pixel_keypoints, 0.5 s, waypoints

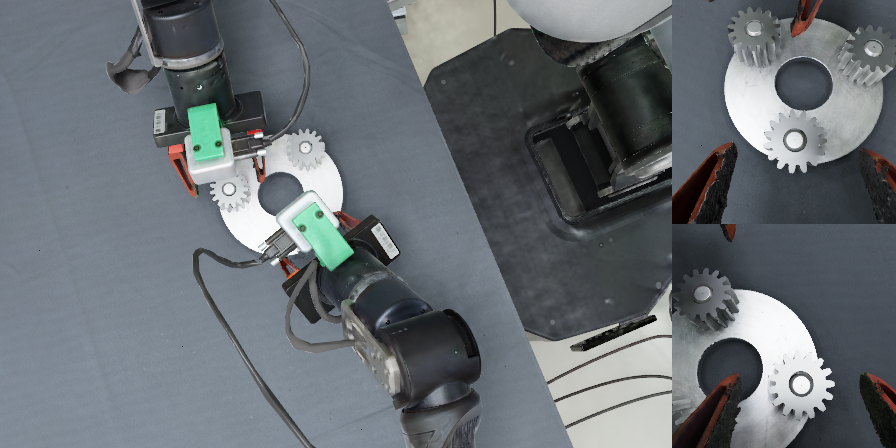R -115 -52 786, 12 75 64, -98 19 -4, 61. L -22 18 769, -40 -37 84, 78 -62 11, 62. Camera 823, 0 -17 -99

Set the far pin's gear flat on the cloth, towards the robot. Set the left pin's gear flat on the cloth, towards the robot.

R369307540430439536361459537 L515585550495480543441547545
